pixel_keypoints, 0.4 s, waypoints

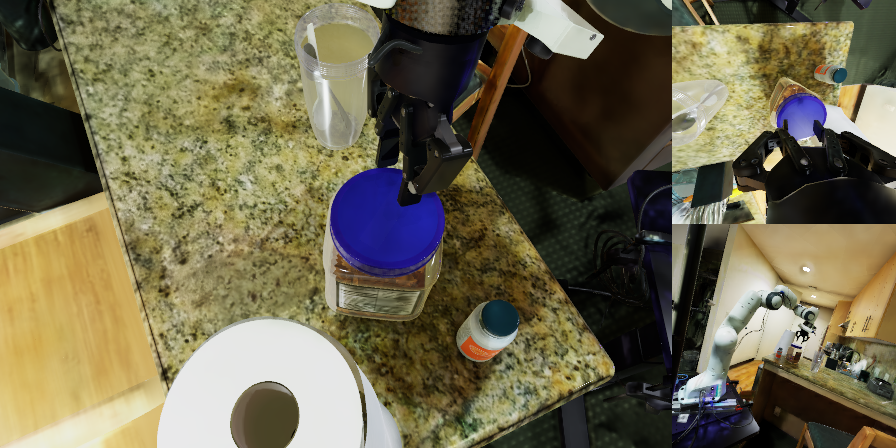R 58 -45 484, -8 63 77, 35 74 -57, 48. Camera 626, 0 -44 -90

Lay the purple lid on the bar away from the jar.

R620194630571373537583401526
